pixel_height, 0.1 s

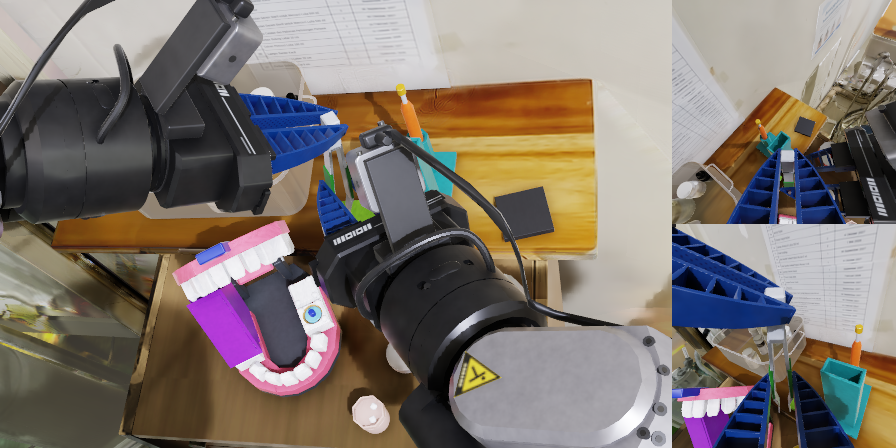R -161 565 334, -51 31 80, 86 25 45, 19. L -151 485 343, 69 63 37, 48 -1 -88, 13. Camera 717, -25 85 46, 96 28 0

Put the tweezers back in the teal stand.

R341190153500500500521 L324128233500500500487
